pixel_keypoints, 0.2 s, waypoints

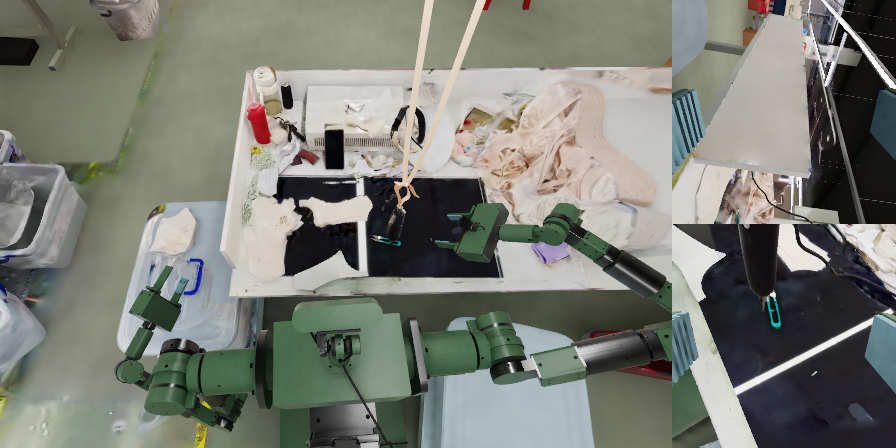R 315 18 1037, -58 -2 82, 47 -82 31, 86. L -497 163 1133, 28 -83 48, -16 -53 -83, 86. Camera 1159, -1 -48 -88

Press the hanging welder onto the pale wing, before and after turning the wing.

R635510542591534526602489534 L305640437332576453341606456
